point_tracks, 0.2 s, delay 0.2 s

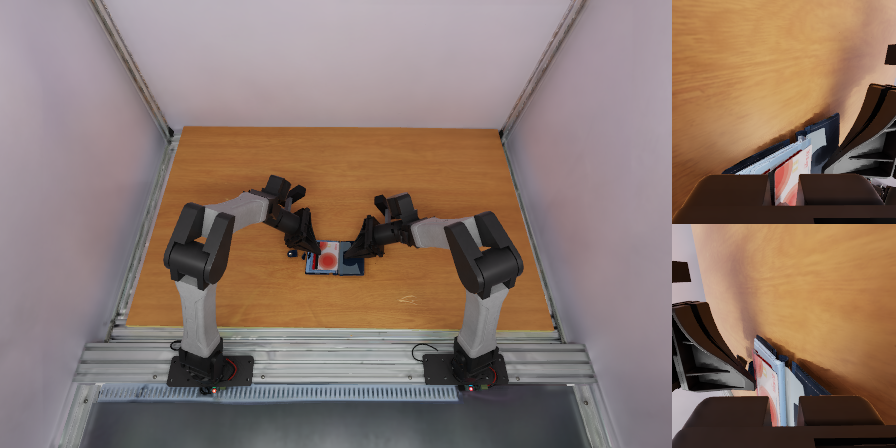R 34 87 1009, -85 21 48, 51 48 71, 0. L -52 77 1015, 74 39 55, 67 -34 -66, 0. Camera 947, 1 -50 -86
0: (388.8, 248.0, 0.952)
1: (346.7, 254.1, 1.002)
2: (350.2, 257.2, 1.016)
10: (281.8, 235.5, 0.949)
11: (319.7, 250.8, 1.008)
12: (315.1, 252.9, 1.021)

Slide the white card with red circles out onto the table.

0: (388.0, 248.7, 0.952)
1: (344.7, 253.9, 0.997)
2: (350.8, 259.2, 1.021)
10: (282.2, 236.8, 0.953)
11: (319.2, 252.6, 1.014)
12: (314.4, 254.6, 1.027)
